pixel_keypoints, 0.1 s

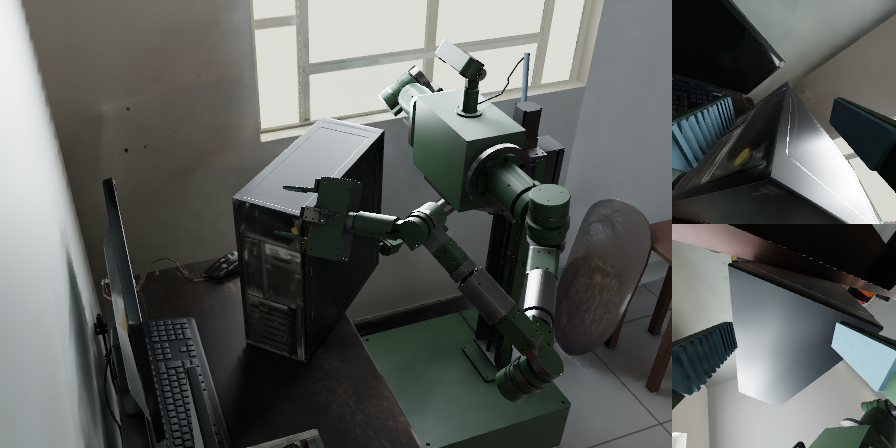R 59 45 2019, -53 15 -83, 72 59 -35, 86. L -99 -25 1417, -84 -14 52, 19 -98 4, 85. Camera 1201, 0 -83 -56

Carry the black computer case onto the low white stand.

R541517501508514501533543502 L503492500458440501447521499
